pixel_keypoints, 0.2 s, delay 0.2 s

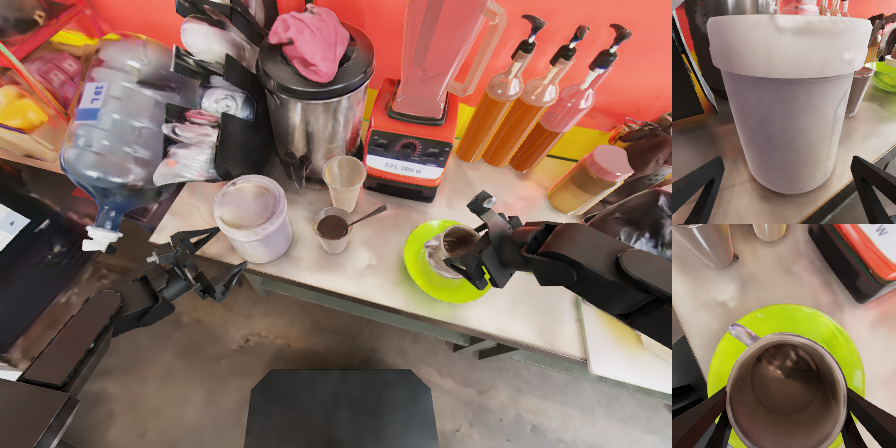R 226 45 534, -41 4 91, 71 -61 34, 73. L -217 49 597, 74 -54 40, 67 65 -37, 99. Base. Camera 594, 1 -50 -86

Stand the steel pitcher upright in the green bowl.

R671566606606573599622547571 L335592500408566502378508498 B500500500
